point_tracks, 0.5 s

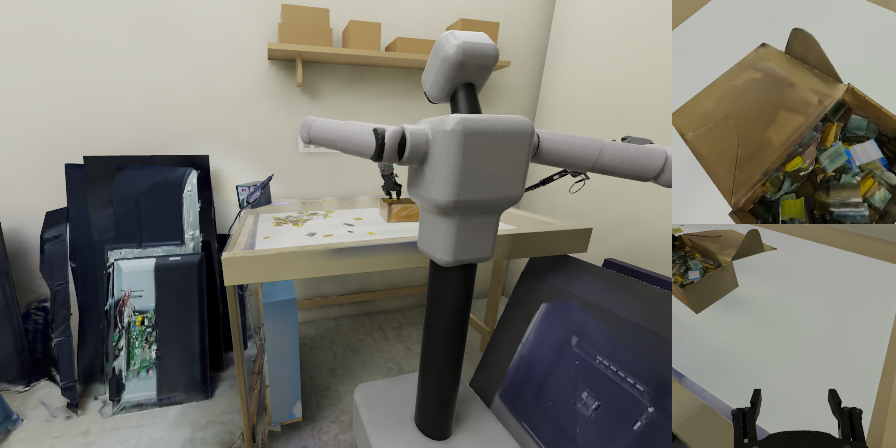R 798 -145 1143, -54 40 74, 74 -18 65, 70. L 264 -122 1256, 34 73 60, 76 16 -63, 27. Camera 314, 0 -96 -27
0: (563.5, 173.1, 1.055)
1: (526.8, 189.9, 1.114)
2: (533.1, 187.7, 1.172)
10: (388.2, 174.8, 1.185)
11: (399.0, 197.4, 1.241)
12: (389.8, 196.4, 1.271)

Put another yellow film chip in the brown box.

10: (394.5, 178.8, 1.190)
11: (403.8, 201.3, 1.249)
12: (396.8, 200.3, 1.272)
